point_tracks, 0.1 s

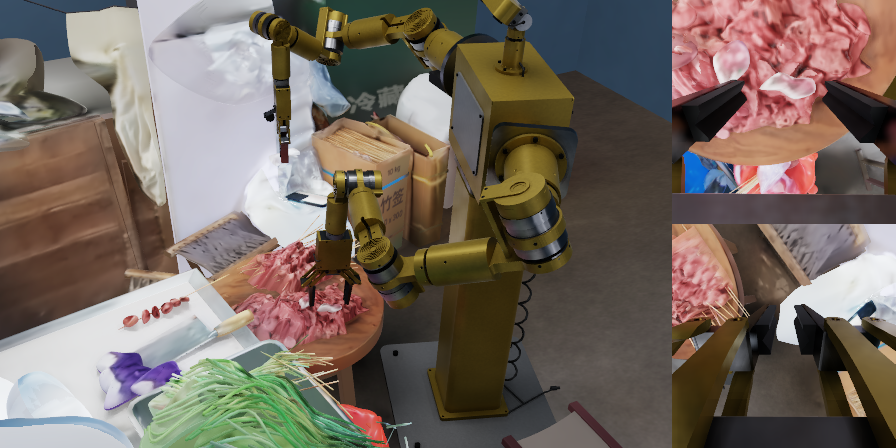R -150 -199 2294, -1 84 55, -16 -54 82, 19. L -19 201 2023, -7 78 62, 99 -4 16, 77. Camera 1369, 0 -83 -56
0: (282.8, 117.7, 2.228)
1: (284.8, 158.6, 2.278)
2: (283.4, 152.2, 2.310)
10: (331.9, 267.7, 1.948)
11: (347.5, 301.6, 2.031)
12: (309.9, 303.8, 2.015)

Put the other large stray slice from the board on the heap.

0: (282.9, 117.8, 2.228)
1: (284.9, 158.6, 2.279)
2: (283.5, 152.3, 2.310)
10: (331.5, 266.4, 1.945)
11: (347.2, 300.3, 2.028)
12: (309.4, 302.6, 2.012)
